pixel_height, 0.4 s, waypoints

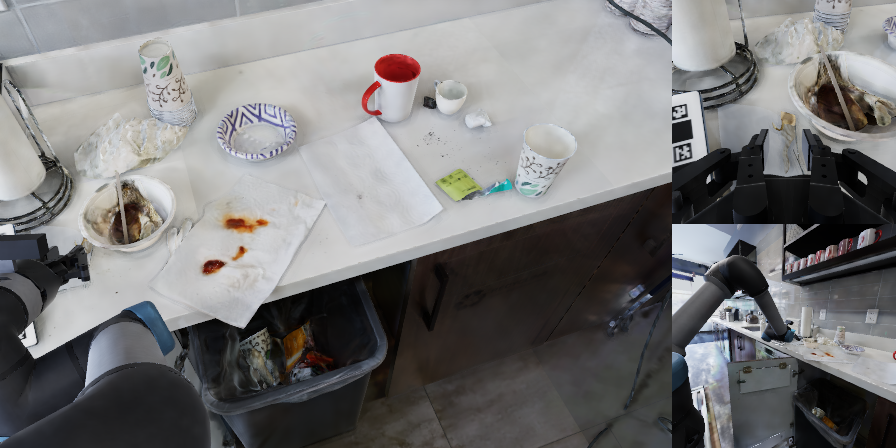R -416 701 473, -5 57 82, 100 0 6, 31. Camera 759, 0 80 61, 100 0 0

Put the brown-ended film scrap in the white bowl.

R081254015500502500501
